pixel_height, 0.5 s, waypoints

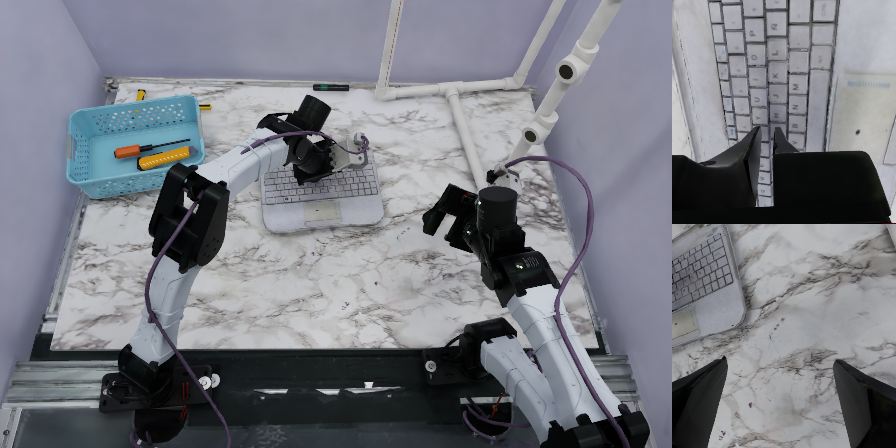R 253 806 455, -9 57 82, 93 34 -13, 88. L -7 907 624, 43 86 28, 15 23 -96, 11. Camera 964, 4 87 48, 100 -4 0

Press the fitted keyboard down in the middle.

R449222156500500500500 L321182034501502498501
